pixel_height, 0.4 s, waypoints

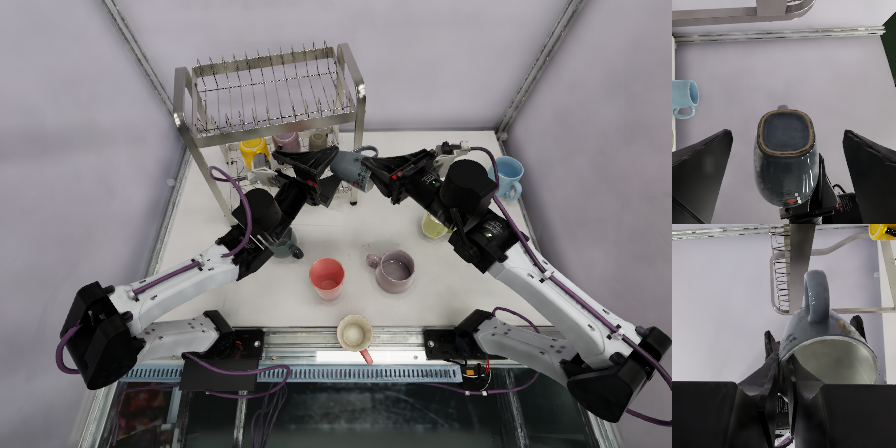R 54 461 398, -62 4 78, -1 100 -5, 7. L -17 494 423, 51 -15 85, -9 -99 -12, 90. Camera 848, -2 87 50, 100 2 0

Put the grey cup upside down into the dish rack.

R370162387500500500493 L337158364501501499501
